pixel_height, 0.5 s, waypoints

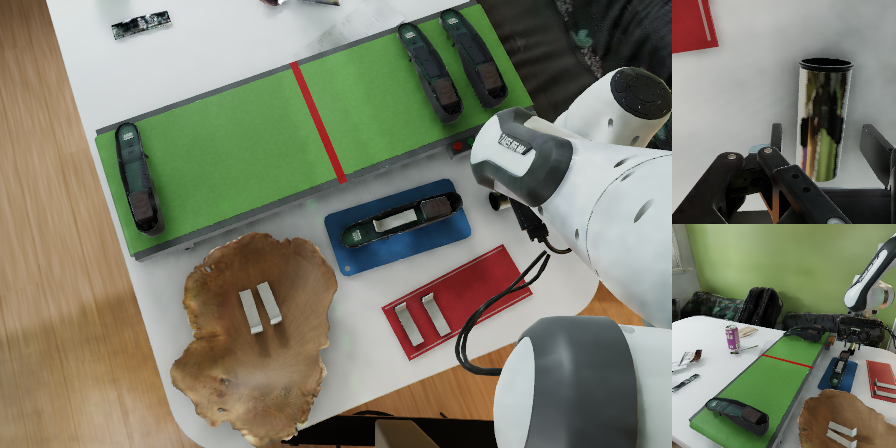R 332 831 265, 0 100 0, -31 0 95, 61. Camera 854, 1 97 24, 100 -1 0

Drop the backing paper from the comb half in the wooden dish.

R516183122500499499501
